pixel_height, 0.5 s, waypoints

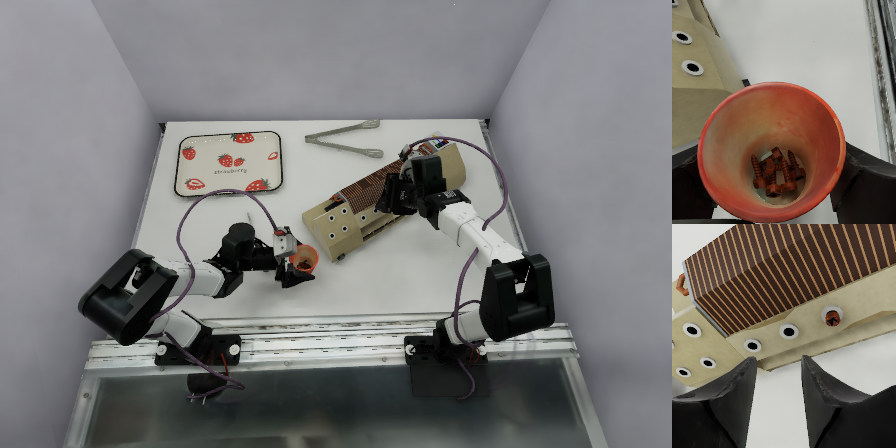R 151 819 536, -41 69 60, 91 37 20, 33. L -45 871 387, 96 22 15, 15 -1 -99, 65. Camera 958, 2 86 50, 100 -3 0

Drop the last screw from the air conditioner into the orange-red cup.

R392200111502512497501 L309263088500500500475
